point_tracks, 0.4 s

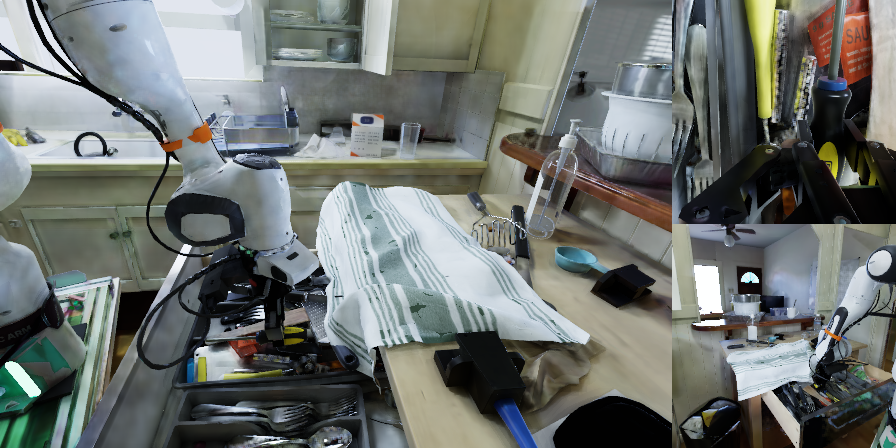R -111 213 633, 0 89 46, -12 -45 88, 29. Camera 370, 4 -89 -45
0: (272.4, 284.2, 0.578)
1: (277.8, 344.3, 0.612)
2: (278.6, 325.2, 0.655)

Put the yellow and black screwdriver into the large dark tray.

0: (272.9, 293.7, 0.588)
1: (279.5, 355.2, 0.615)
2: (280.3, 330.6, 0.670)
